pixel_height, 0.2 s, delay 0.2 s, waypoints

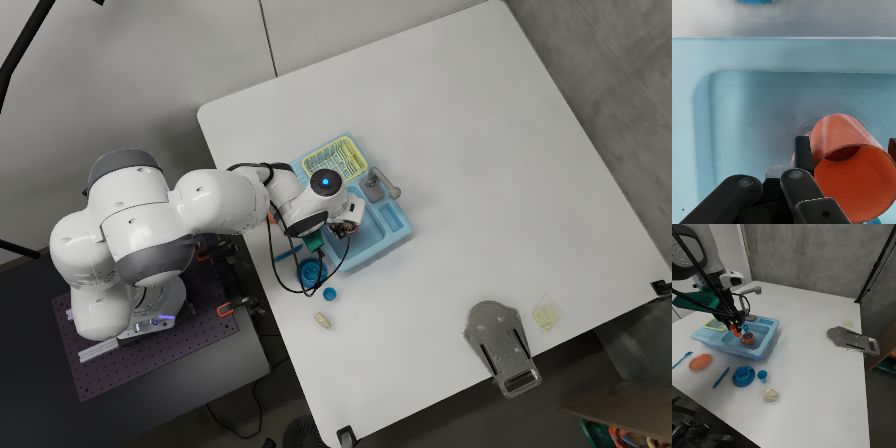R -12 1267 357, 2 100 0, -52 1 85, 42. Camera 1449, 0 96 27, 100 0 0

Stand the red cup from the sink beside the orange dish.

R286222136500500503460
